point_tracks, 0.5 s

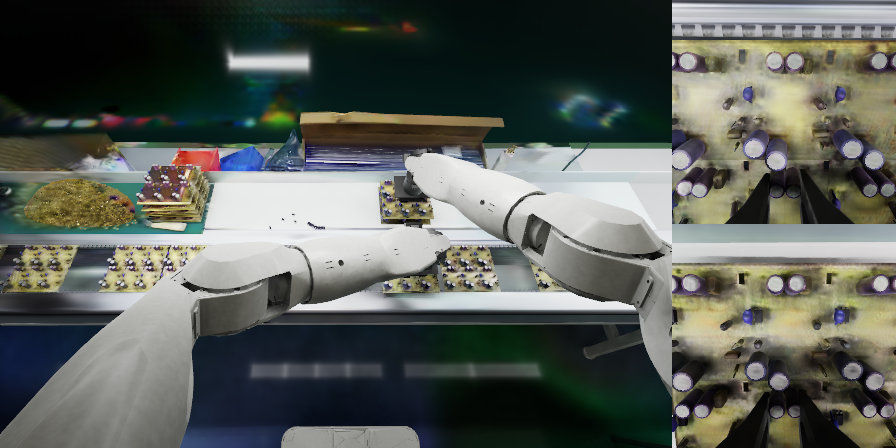R 214 -77 1007, 0 30 95, 100 0 0, 18. L 199 123 905, 0 34 94, 100 -1 0, 17. Base. Head 0 58. Camera 861, 0 -54 -84
0: (415.7, 181.9, 0.893)
1: (400.3, 198.7, 1.007)
2: (412.7, 198.7, 1.007)
10: (419.2, 258.1, 0.792)
11: (415.7, 268.9, 0.905)
12: (402.0, 269.0, 0.905)
base: (0.000, 0.000, 0.000)
head: (0.000, 1.010)

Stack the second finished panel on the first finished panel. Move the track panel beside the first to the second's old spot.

0: (414.2, 184.3, 0.901)
1: (402.0, 200.7, 1.015)
2: (408.5, 200.7, 1.015)
10: (417.4, 255.0, 0.802)
11: (411.0, 265.6, 0.915)
12: (403.8, 265.7, 0.915)
base: (0.000, 0.000, 0.001)
